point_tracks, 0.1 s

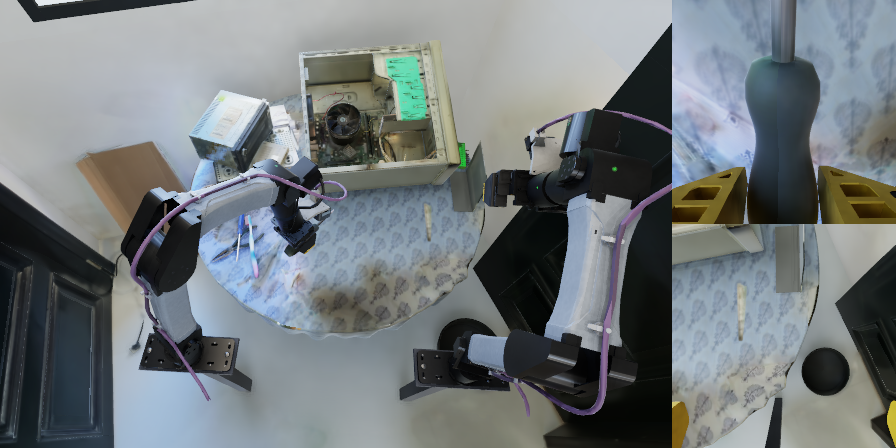R 352 -56 693, 2 1 100, 100 7 -2, 93. L -89 46 891, 15 57 81, 69 53 -50, 32. Camera 886, 3 -50 -87
0: (556.1, 188.2, 0.573)
1: (489.6, 192.9, 0.694)
2: (548.9, 196.9, 0.692)
10: (287.5, 213.7, 0.793)
11: (306.8, 248.4, 0.878)
12: (293.4, 236.7, 0.903)

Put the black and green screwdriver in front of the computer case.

0: (556.1, 188.2, 0.573)
1: (489.6, 192.9, 0.694)
2: (548.9, 196.9, 0.691)
10: (302.2, 218.7, 0.803)
11: (313.0, 249.2, 0.896)
12: (306.5, 245.8, 0.903)
